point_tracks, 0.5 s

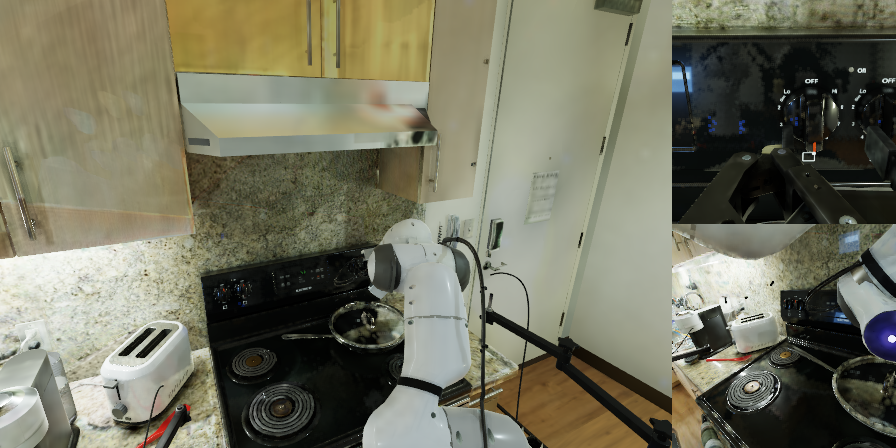R 111 180 1417, -40 -2 92, 91 -12 39, 57. Camera 903, 0 -95 -31
0: (377.9, 272.0, 1.306)
1: (354.7, 269.5, 1.401)
2: (371.3, 266.3, 1.432)

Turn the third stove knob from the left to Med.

0: (383.1, 268.6, 1.258)
1: (355.0, 266.4, 1.345)
2: (378.7, 261.6, 1.389)
